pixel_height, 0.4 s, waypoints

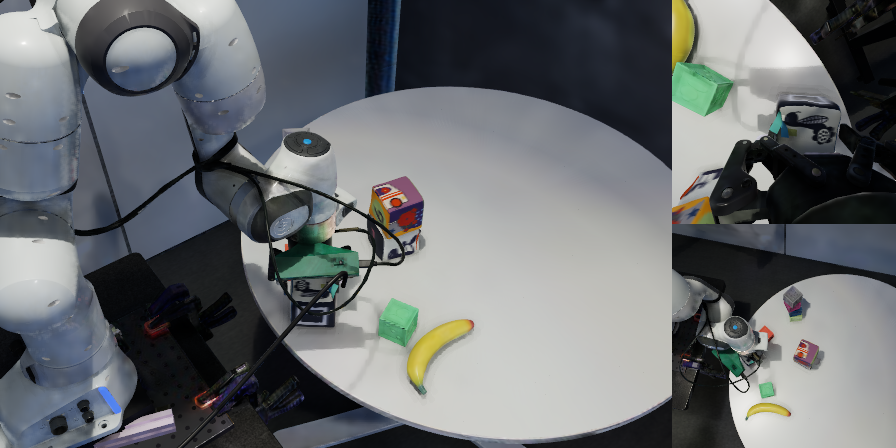R -43 998 815, 0 100 0, -100 0 -5, 88. Camera 1064, 0 71 70, 100 0 0

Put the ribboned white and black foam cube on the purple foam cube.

R315293055500500500501
